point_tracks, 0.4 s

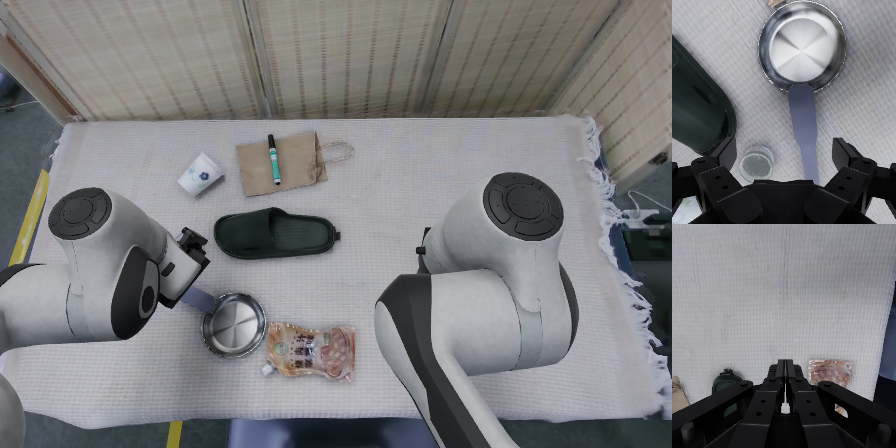R 142 86 663, -6 31 95, 0 95 -31, 1. L -284 95 770, 1 33 94, -57 78 -27, 85. Camera 910, 0 -36 -93
0: (447.5, 260.0, 0.549)
1: (423.7, 270.5, 0.667)
2: (424.7, 283.7, 0.660)
10: (157.5, 258.7, 0.657)
11: (165.3, 297.8, 0.757)
12: (202.7, 252.5, 0.784)

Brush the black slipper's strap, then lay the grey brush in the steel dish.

0: (447.5, 259.8, 0.550)
1: (423.8, 270.9, 0.666)
2: (424.6, 283.2, 0.660)
10: (149.5, 247.1, 0.669)
11: (157.1, 288.7, 0.766)
12: (194.8, 244.7, 0.796)
